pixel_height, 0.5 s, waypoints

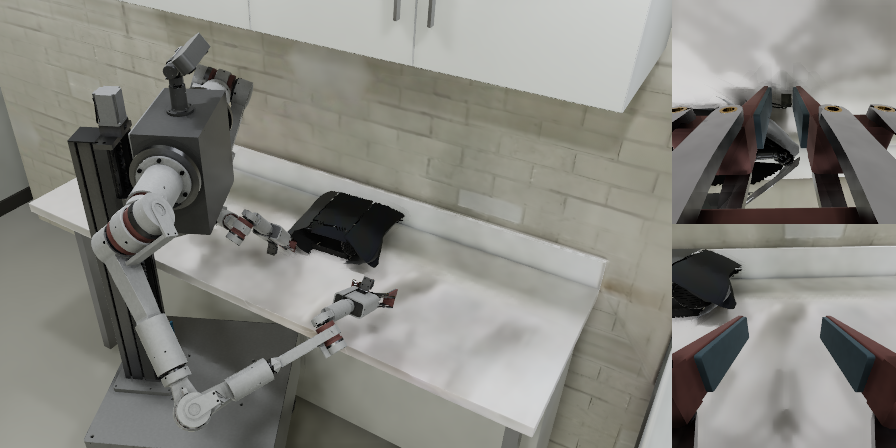R 126 1179 1418, 51 36 78, 84 1 -55, 63. L -146 1265 1723, 27 76 59, -90 -1 43, 19. Camera 1290, 0 56 83, 100 0 0

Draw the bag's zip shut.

R383288111500500500501 L286246024506500497481
